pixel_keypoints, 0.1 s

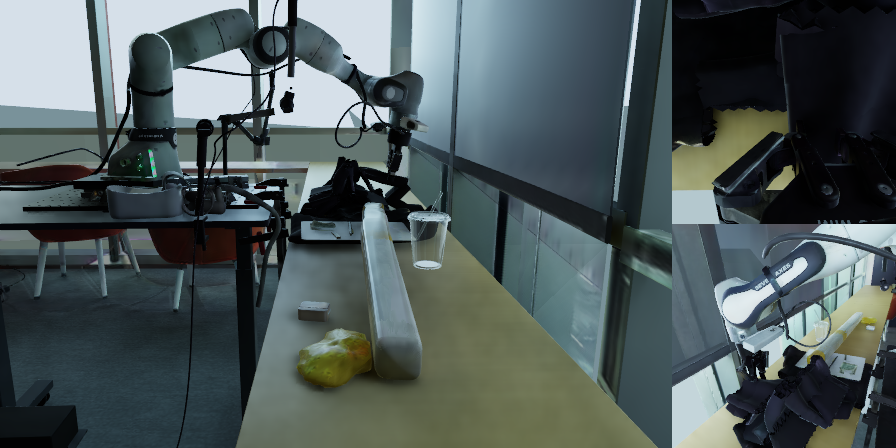R 181 -152 1828, -20 96 21, -2 -22 98, 30. Camera 365, 0 -98 -22

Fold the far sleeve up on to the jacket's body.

R561379500554433508553432492
